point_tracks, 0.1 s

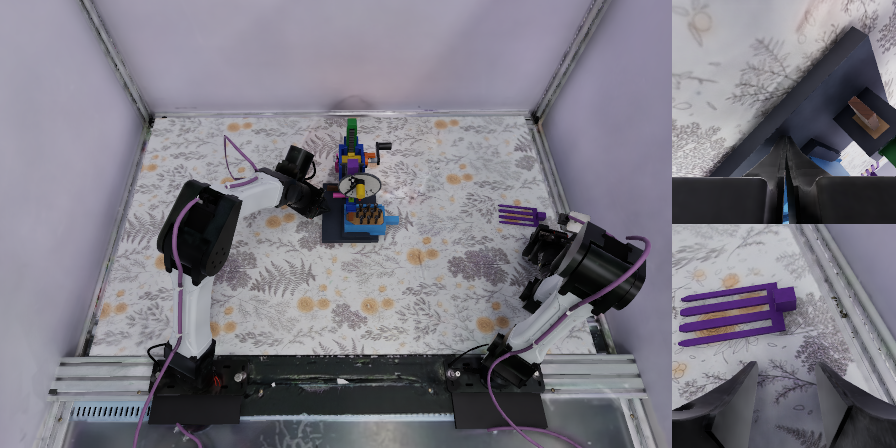R 502 33 1049, 29 -67 69, 95 26 -15, 45. L -30 -41 1107, 30 9 95, 51 -85 -8, 0. Camera 958, 0 -51 -86
0: (546.6, 274.8, 0.966)
1: (530.5, 234.1, 1.053)
2: (558.1, 241.2, 1.044)
10: (307.0, 201.2, 0.993)
11: (326.2, 204.4, 1.106)
12: (322.2, 211.1, 1.108)

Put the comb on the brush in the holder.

0: (547.8, 274.0, 0.965)
1: (531.2, 233.2, 1.053)
2: (559.3, 240.2, 1.043)
10: (305.0, 208.5, 1.005)
11: (322.0, 214.2, 1.119)
12: (317.7, 220.8, 1.119)
